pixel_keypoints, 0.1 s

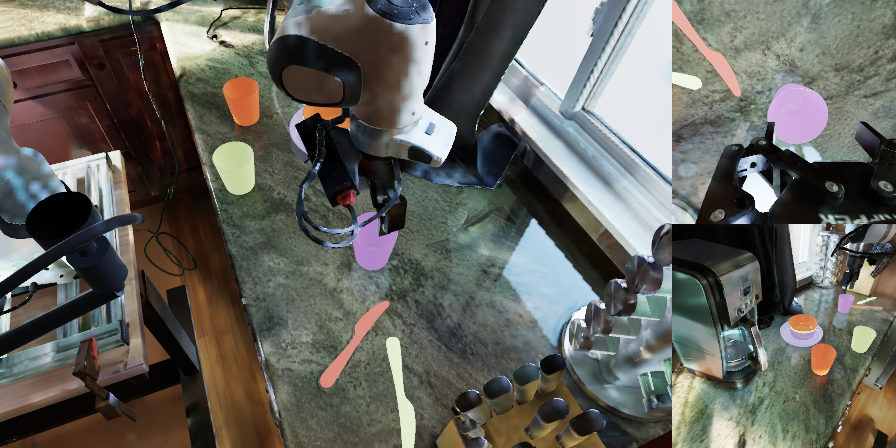R 58 -20 718, -1 58 82, -33 -77 54, 88. Camera 679, -1 -60 -80

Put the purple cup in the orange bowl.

R546414494553533489527457494
